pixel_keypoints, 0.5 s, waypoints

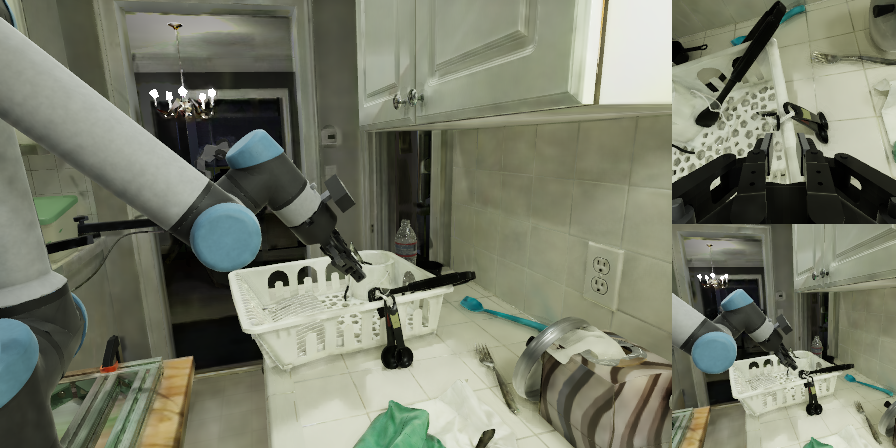R 35 83 695, 57 68 47, 20 44 -88, 22. Camera 429, -4 -98 -22

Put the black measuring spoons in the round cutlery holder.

R483518522519565527526587522
